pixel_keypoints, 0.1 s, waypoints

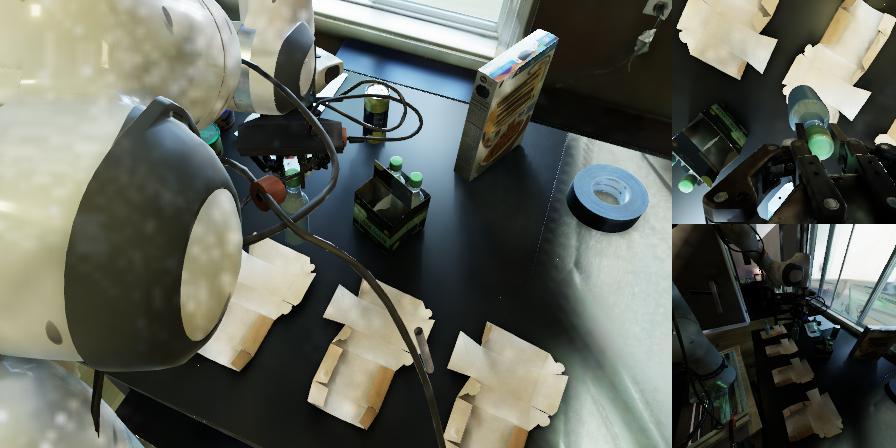R -68 -71 864, 0 62 78, -100 5 -3, 26. Camera 955, 0 -58 -81

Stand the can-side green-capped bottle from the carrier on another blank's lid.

R408430488424499495412508490
